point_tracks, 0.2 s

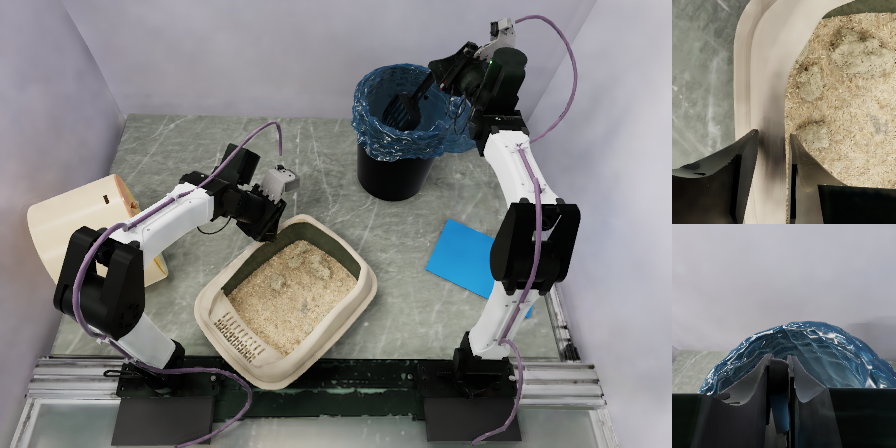R 216 -337 927, -34 -78 52, 82 2 57, 11. L -146 20 973, 47 22 85, 66 55 -51, 21. Camera 965, 3 -51 -86
0: (465.7, 101.0, 0.865)
1: (432.7, 63.1, 0.918)
2: (442.9, 66.5, 0.936)
10: (234.4, 220.3, 0.870)
11: (276.1, 238.1, 0.962)
12: (265.1, 227.7, 0.983)

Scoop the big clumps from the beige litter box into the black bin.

0: (462.6, 96.2, 0.842)
1: (430.1, 57.5, 0.896)
2: (437.5, 58.5, 0.905)
10: (233.5, 222.6, 0.875)
11: (272.9, 239.7, 0.970)
12: (264.5, 231.6, 0.986)
